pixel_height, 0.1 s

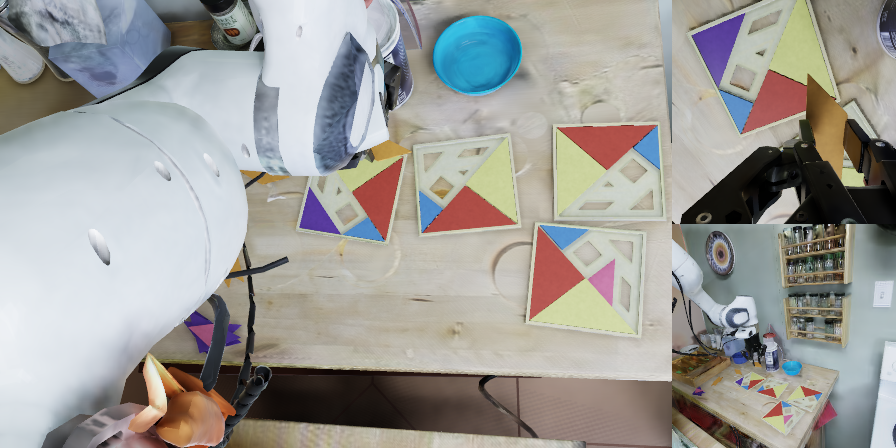R -129 740 337, 1 100 2, 56 -2 83, 29. Camera 856, -22 93 30, 97 23 0

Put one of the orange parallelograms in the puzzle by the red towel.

R400150129498490501490
